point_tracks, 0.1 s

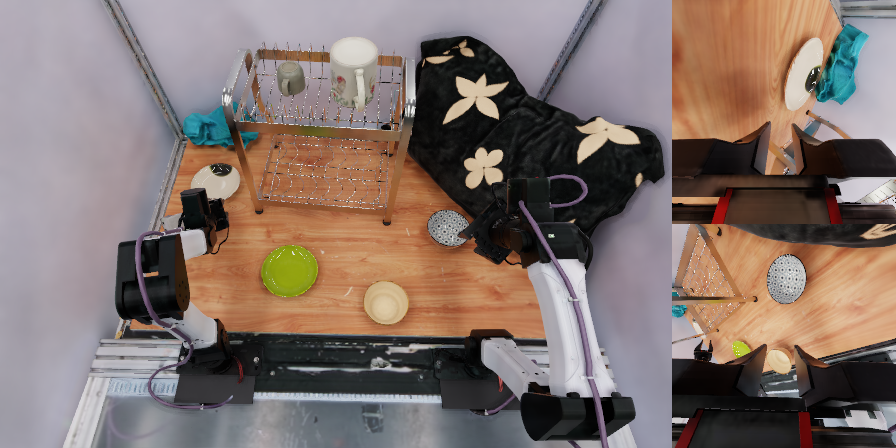R 295 35 815, -3 -7 100, 74 67 7, 44. L -325 -45 1066, -23 -30 93, -20 -92 -34, 34. Camera 942, -2 -51 -86
0: (497.3, 247.5, 0.695)
1: (461.5, 230.2, 0.813)
2: (482.6, 249.7, 0.817)
10: (218.9, 220.4, 0.955)
11: (218.3, 199.2, 1.057)
12: (224.1, 217.1, 1.076)

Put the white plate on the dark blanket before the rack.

10: (217.6, 217.7, 0.955)
11: (216.6, 196.6, 1.056)
12: (222.7, 214.1, 1.075)
